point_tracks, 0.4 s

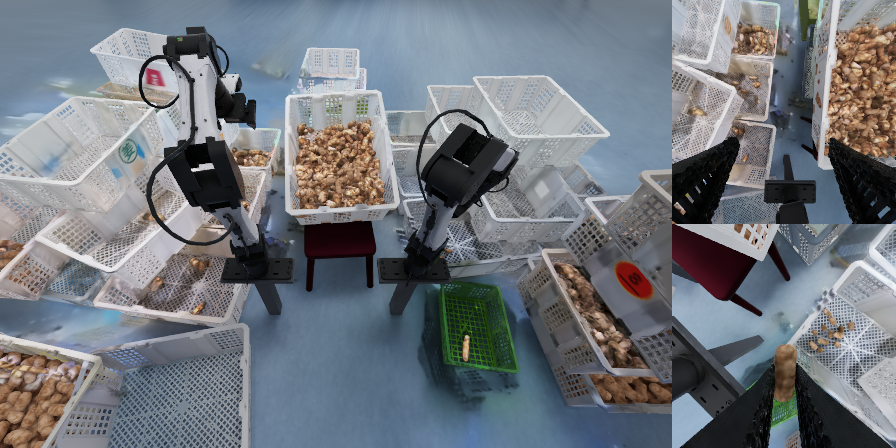R 335 -29 865, -31 49 82, 71 -45 54, 21. L -272 -270 750, 1 19 98, 100 -2 -1, 94. Camera 1039, 1 -62 -78
0: (469.6, 192.6, 0.767)
1: (439.2, 217.6, 0.854)
2: (445.8, 211.9, 0.876)
10: (217.2, 96.9, 0.633)
11: (257.2, 124.7, 0.750)
12: (215.5, 125.6, 0.751)

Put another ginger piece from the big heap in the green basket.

0: (476.1, 214.2, 0.787)
1: (446.8, 235.7, 0.878)
2: (453.3, 231.0, 0.896)
10: (217.2, 96.9, 0.632)
11: (257.1, 124.7, 0.750)
12: (215.5, 125.6, 0.751)
